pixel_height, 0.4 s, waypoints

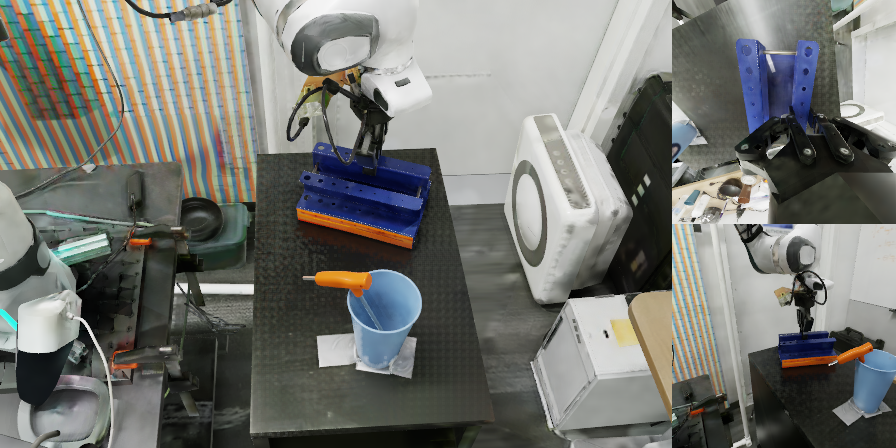R 63 728 702, 0 100 0, 28 0 96, 26. Camera 804, 1 78 62, 100 -1 0

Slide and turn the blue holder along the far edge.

R389157093500541501474
